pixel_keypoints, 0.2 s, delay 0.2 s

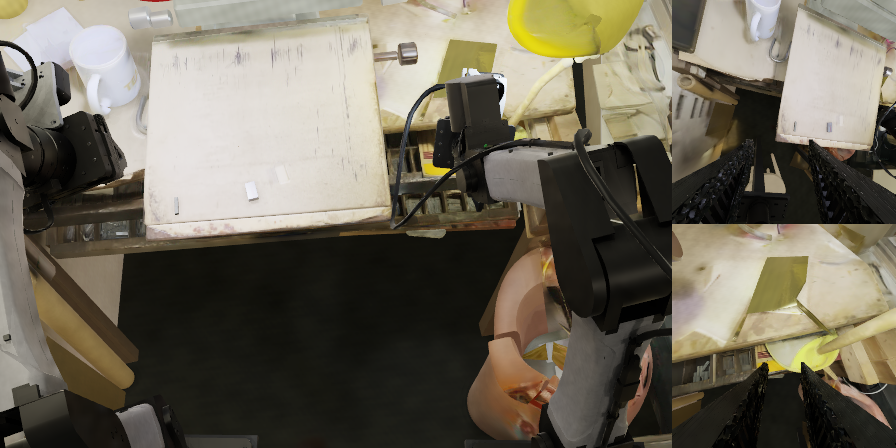R 191 -127 994, 11 -29 95, 99 11 -8, 36. L -258 -59 736, 14 0 99, 93 -34 -13, 58. Camera 854, -2 -46 -89

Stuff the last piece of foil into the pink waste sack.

R612346518596312512632319510 L196402500295397500227438500
